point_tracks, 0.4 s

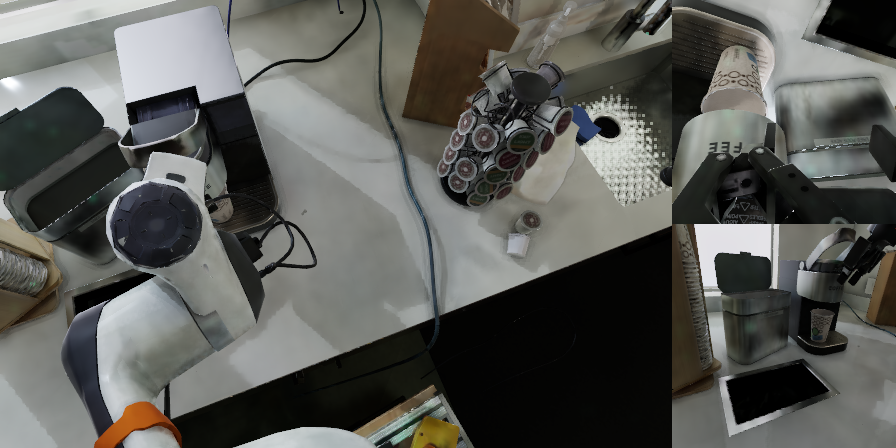R -267 8 625, -36 2 93, -76 57 -31, 70. Camera 860, 0 -36 -93
0: (169.9, 228.1, 0.513)
1: (197.3, 213.7, 0.639)
2: (148.2, 245.0, 0.611)

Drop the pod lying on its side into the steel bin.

0: (227.8, 239.2, 0.527)
1: (247.0, 224.0, 0.653)
2: (199.0, 252.0, 0.627)
